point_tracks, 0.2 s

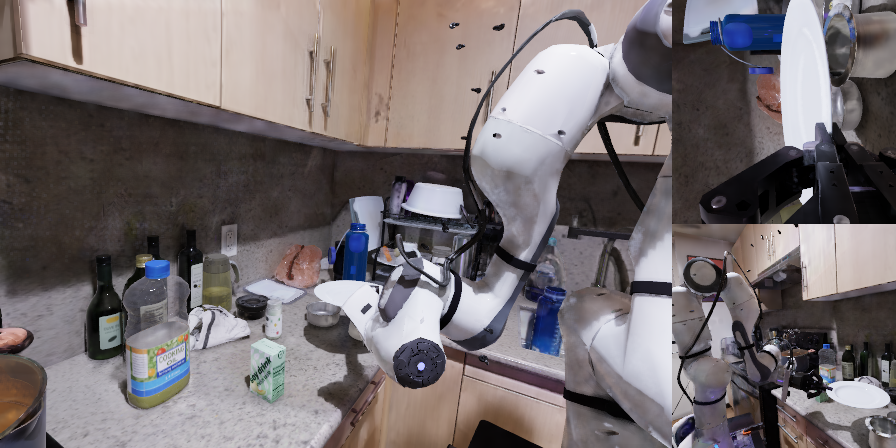R 65 197 760, -12 3 99, -7 100 -4, 4. Camera 470, 7 -99 -16
0: (376.1, 321.8, 0.641)
1: (364.1, 303.0, 0.761)
2: (363.4, 313.4, 0.760)

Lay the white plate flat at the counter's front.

0: (368.4, 333.3, 0.613)
1: (354.3, 312.8, 0.732)
2: (354.0, 322.0, 0.731)
